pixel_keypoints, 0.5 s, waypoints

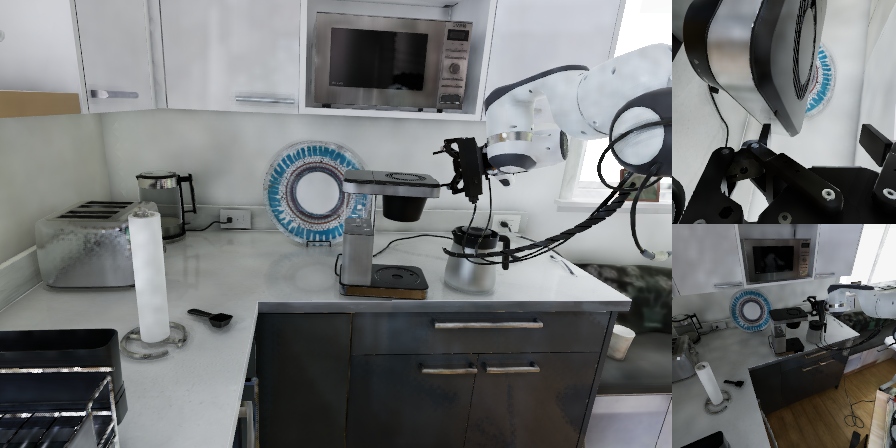R 286 -154 1150, -61 5 79, -17 -98 -7, 87. Camera 537, 4 -96 -29

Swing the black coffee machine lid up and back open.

R636407500602447499596391501
